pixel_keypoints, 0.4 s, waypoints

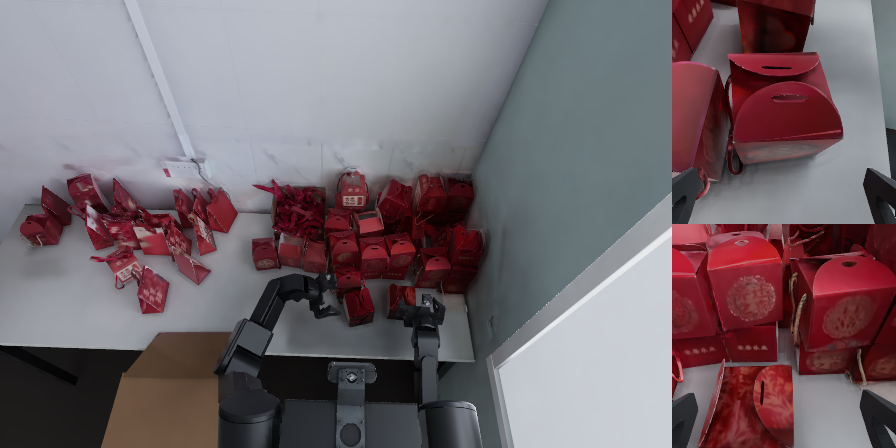R 267 248 1305, 4 -55 83, 100 6 0, 99. L -2 259 1363, 76 36 54, 12 74 -66, 99. Camera 1385, 2 -57 -82

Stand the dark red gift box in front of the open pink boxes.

R587655500564612500598615500 L481605513511641512506596512
